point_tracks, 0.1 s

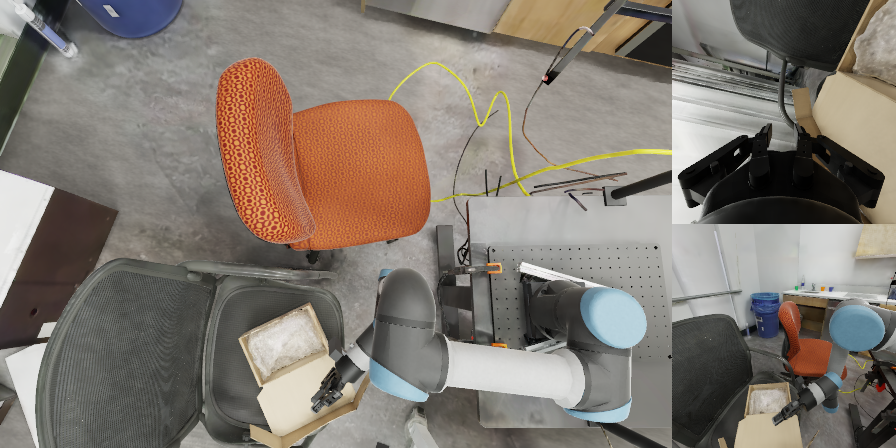R -50 481 1110, -67 74 5, -5 -11 99, 36. Camera 1868, 0 -15 -99
0: (347.3, 370.0, 1.104)
1: (317.4, 407.9, 1.082)
2: (317.3, 396.6, 1.138)

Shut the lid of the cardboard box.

0: (350.6, 363.7, 1.117)
1: (320.8, 400.7, 1.094)
2: (320.8, 390.4, 1.150)
